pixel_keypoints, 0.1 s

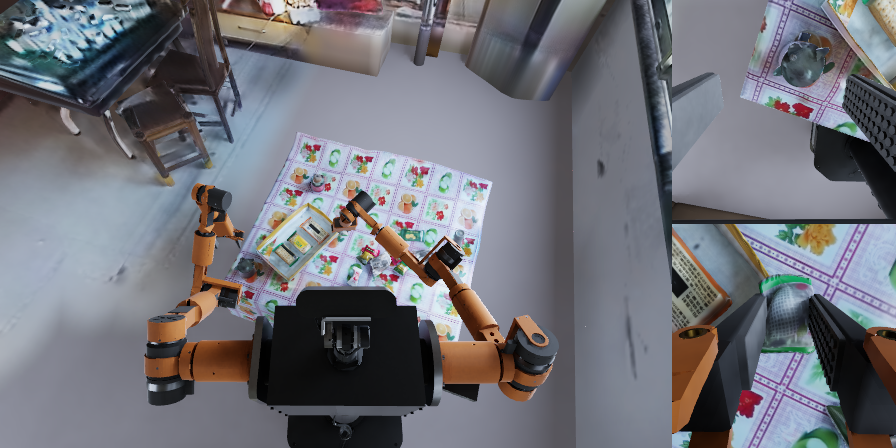R 27 22 1527, -3 15 99, 99 -10 4, 26. L -378 77 1353, 1 51 86, 100 -1 -1, 72. Camera 1418, -2 -49 -87

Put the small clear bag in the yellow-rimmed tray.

R496506494489513493496508495
